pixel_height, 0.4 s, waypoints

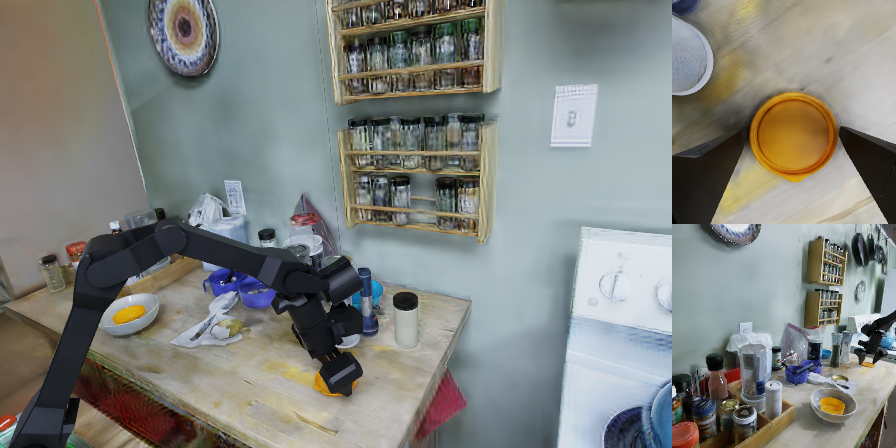R -51 520 586, 22 97 11, 42 0 -91, 86. Camera 533, -3 35 94, 100 10 0

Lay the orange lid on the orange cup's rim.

R336376013500501500494
